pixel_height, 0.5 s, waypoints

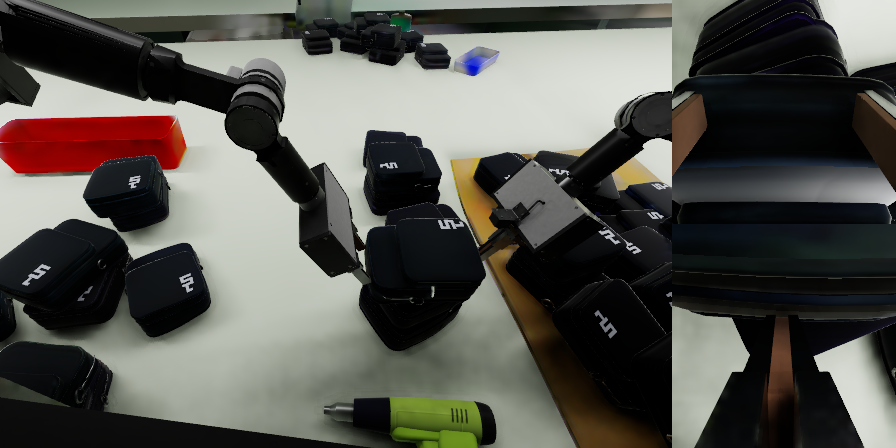R 250 448 339, -52 85 -11, -8 8 99, 0. L 43 438 321, 45 89 4, -7 0 100, 61. Base. Head 6 47. Camera 612, 0 73 68, 100 0 0

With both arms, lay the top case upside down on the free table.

R477256164500501499500 L363261173500500500499 B500500500 E499499
